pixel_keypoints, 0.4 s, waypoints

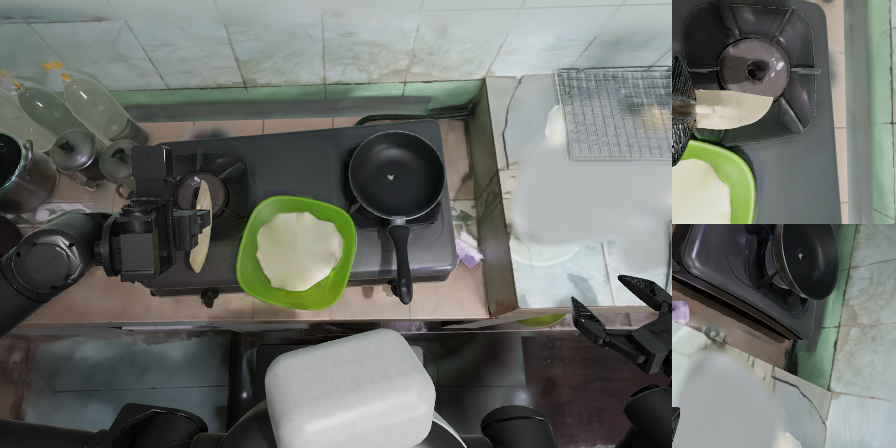R 450 107 796, -32 -55 77, 92 -37 11, 92. L -256 -19 833, 0 -20 98, 100 2 0, 9. Camera 1193, -1 -27 -96

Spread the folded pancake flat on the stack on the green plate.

L331526521361503518350503518
